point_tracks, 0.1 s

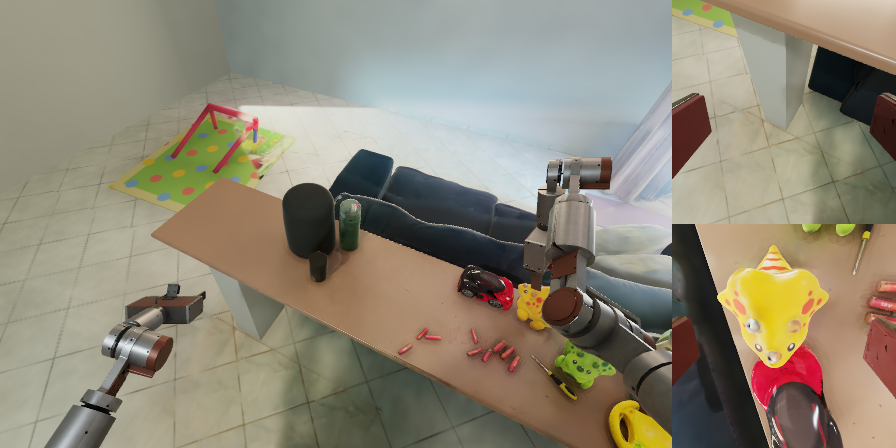R 549 135 846, 26 83 50, -72 51 -47, 84. L -429 207 920, -1 -7 100, 100 0 1, 84. Base. Head 0 47. Camera 887, 0 -69 -73
0: (547.1, 238.7, 0.786)
1: (551.7, 264.1, 0.870)
2: (535.4, 287.0, 0.821)
10: (165.1, 310.0, 0.801)
11: (205.0, 295.8, 0.921)
12: (168.8, 296.0, 0.920)
base: (0.000, 0.000, 0.000)
head: (0.000, 0.814)

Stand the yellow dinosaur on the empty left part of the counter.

0: (547.0, 238.7, 0.786)
1: (551.6, 264.1, 0.870)
2: (535.4, 287.1, 0.821)
10: (165.0, 309.9, 0.801)
11: (205.0, 295.8, 0.921)
12: (168.7, 296.0, 0.920)
base: (0.009, 0.004, 0.020)
